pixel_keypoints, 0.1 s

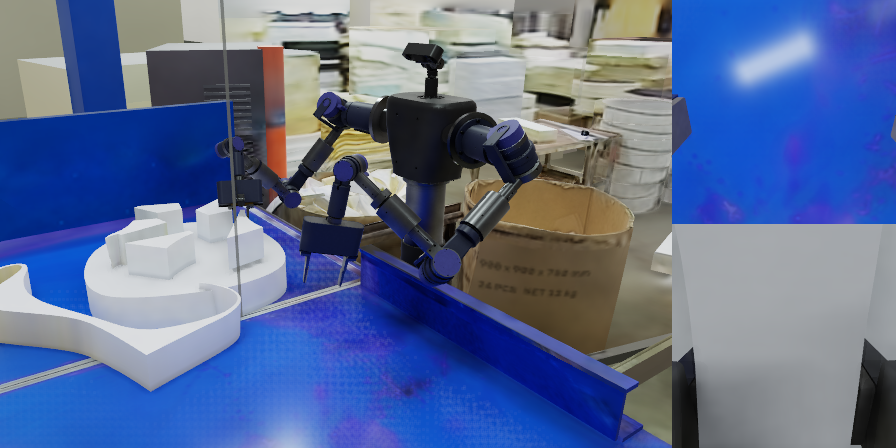R -334 11 2109, 9 98 -16, -98 6 -19, 32. L -36 149 1600, -19 92 34, 97 12 21, 90. Camera 931, 0 -94 -34

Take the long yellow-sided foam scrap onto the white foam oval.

R405457501410506499405506502 L495522500507585500465579499
